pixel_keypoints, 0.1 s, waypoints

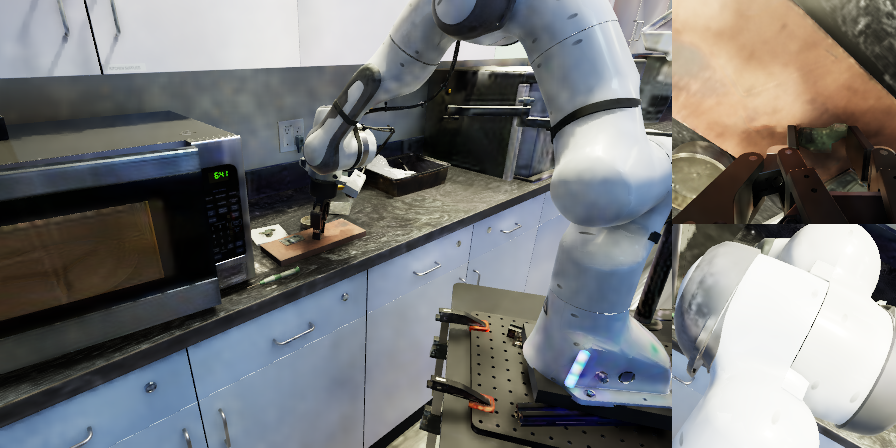R -49 25 1084, -12 89 44, -20 41 -89, 40. Camera 496, -1 -91 -41

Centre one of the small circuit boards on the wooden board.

R487453500485504504479520495
